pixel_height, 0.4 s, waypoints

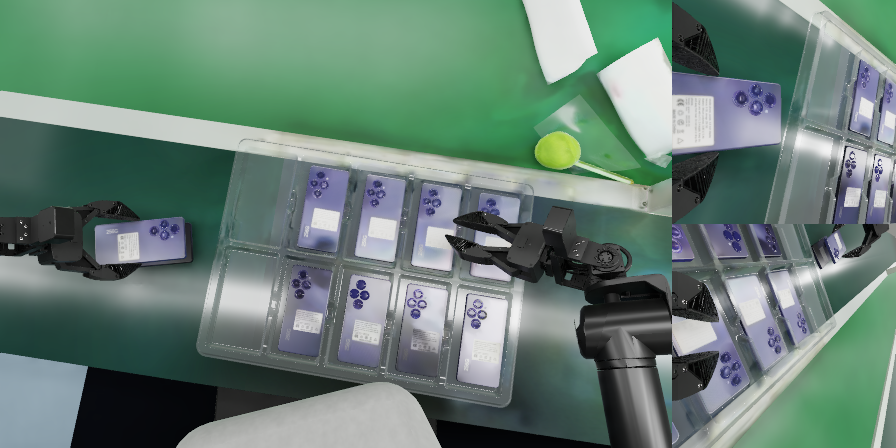R 211 945 146, -76 55 35, 50 16 85, 29. L -353 957 126, 64 77 6, 10 0 -99, 76. Camera 1011, 0 99 16, 100 0 0

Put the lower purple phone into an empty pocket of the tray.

R556264108503500481501 L139242055500500500484
